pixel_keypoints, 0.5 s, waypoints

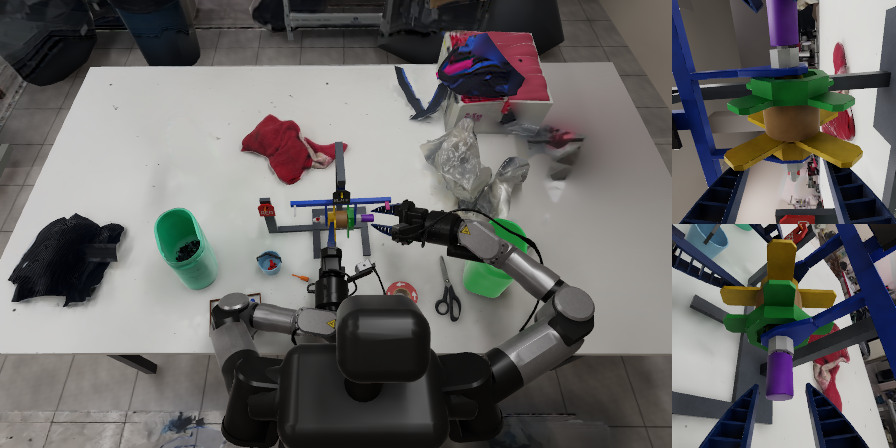R 116 -18 1173, -84 -14 52, -4 -95 -31, 37. L -15 22 1153, -1 -87 49, -1 49 87, 59. Camera 1157, -1 -51 -86

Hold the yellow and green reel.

R574499507535502506535478508 L496553517495508519495484514
